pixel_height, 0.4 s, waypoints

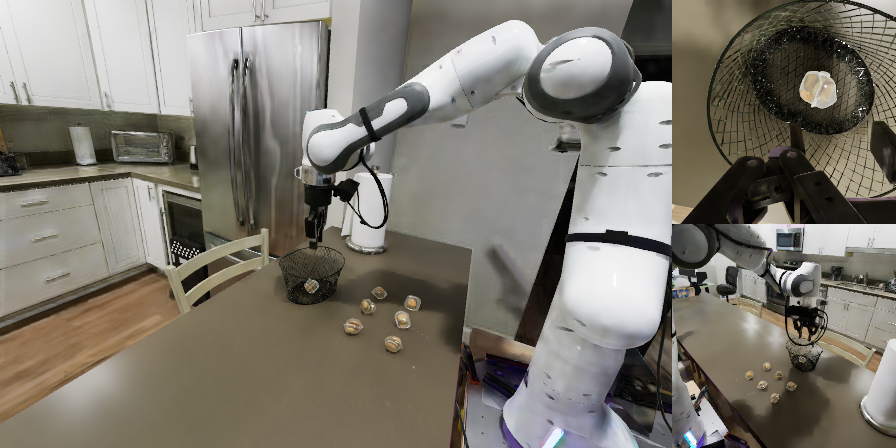R -36 318 734, 0 100 2, -22 2 -98, 47. Camera 483, 2 33 94, 100 -7 0

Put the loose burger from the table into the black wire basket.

R314243162496498500499
